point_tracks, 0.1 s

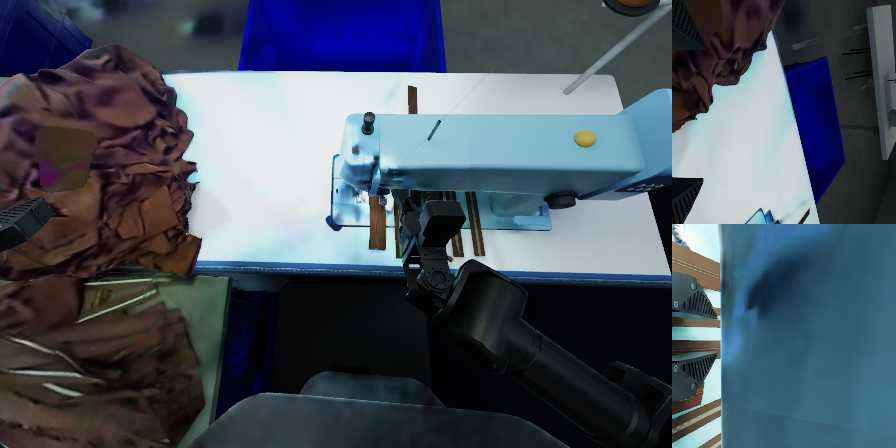R 166 -103 522, 4 -80 59, 100 2 -4, 33. L -401 -56 315, 37 -57 73, 90 41 -14, 108. Camera 522, -4 -23 -97
0: (421.1, 220.8, 0.451)
1: (399.6, 177.0, 0.523)
2: (423.9, 177.4, 0.521)
10: (-130.6, 236.6, 0.227)
11: (69.2, 200.5, 0.306)
12: (-0.4, 163.7, 0.325)

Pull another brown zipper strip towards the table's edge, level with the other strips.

0: (423.8, 222.1, 0.450)
1: (401.9, 178.3, 0.523)
2: (426.2, 178.6, 0.520)
